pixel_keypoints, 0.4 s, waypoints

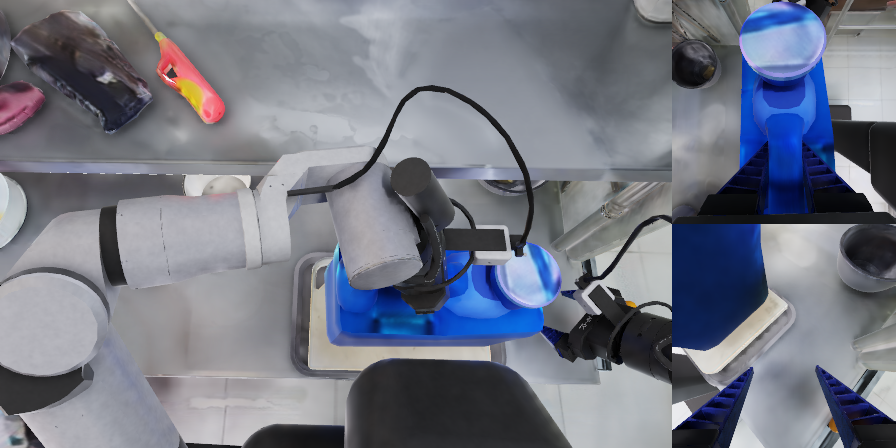R 392 155 845, -45 -16 88, 72 -65 25, 82. L 146 79 663, 46 31 83, 1 93 -36, 36. Camera 957, 0 -35 -94

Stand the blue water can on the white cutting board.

R778664500698654501730600499 L572548500601589510599569491
